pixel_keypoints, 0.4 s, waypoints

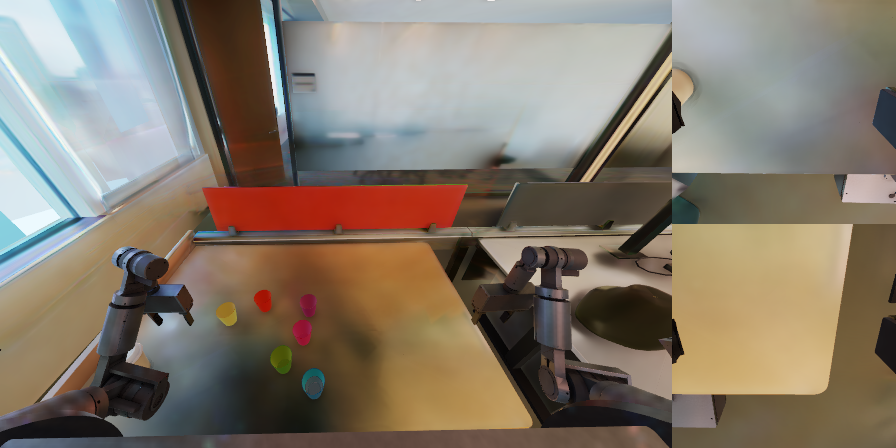R 531 331 751, 2 82 58, 100 -4 3, 96. L -548 330 735, -2 81 58, 100 0 3, 96. Base. Camera 933, 0 -82 -58

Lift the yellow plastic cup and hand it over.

R667610500 L324613500 B514498500
